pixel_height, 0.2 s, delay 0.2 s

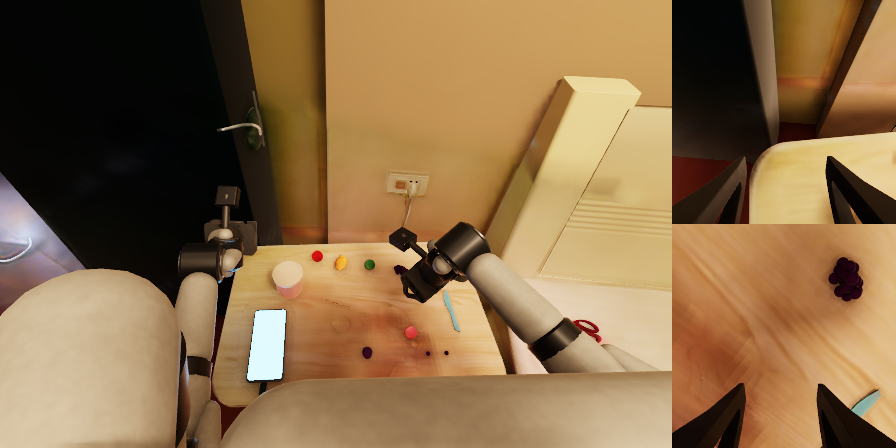R 175 621 403, -19 95 24, 76 -1 65, 45. L -213 566 520, 4 58 82, 100 0 -5, 50. Base. Camera 702, 0 72 69, 100 0 0

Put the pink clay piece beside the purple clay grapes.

R418307079499503500505 L243230136500500500501 B500500500
